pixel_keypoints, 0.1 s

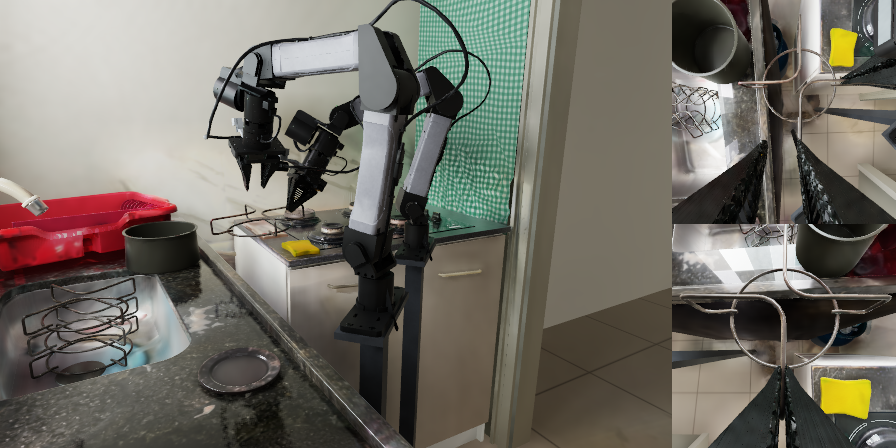R -107 -42 1084, -48 88 -7, -45 -18 88, 5. L -170 -85 942, -15 82 55, 90 -11 41, 33. Camera 348, 0 -97 -23

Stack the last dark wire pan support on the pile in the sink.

R474400489448462492445461486 L426360496436440497408443493
